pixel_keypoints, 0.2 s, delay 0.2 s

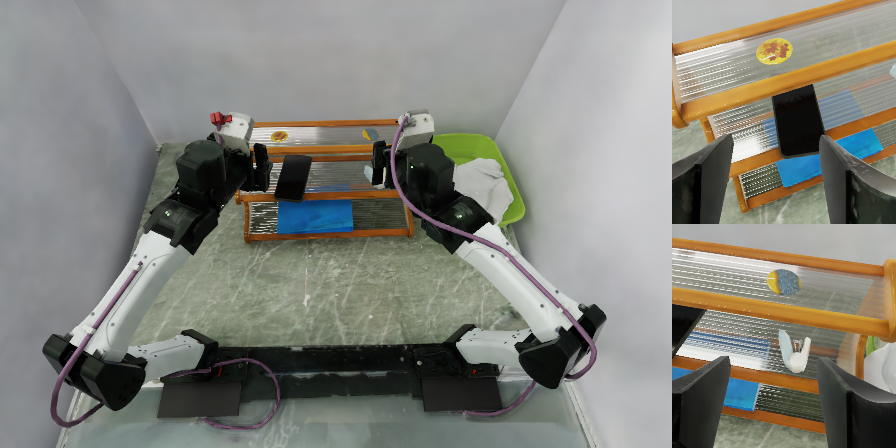R 114 -143 784, -22 -71 67, 97 -19 12, 61. L -172 -136 781, 28 -66 69, 96 26 -14, 62. Camera 956, 2 -53 -85

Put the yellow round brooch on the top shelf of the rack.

done
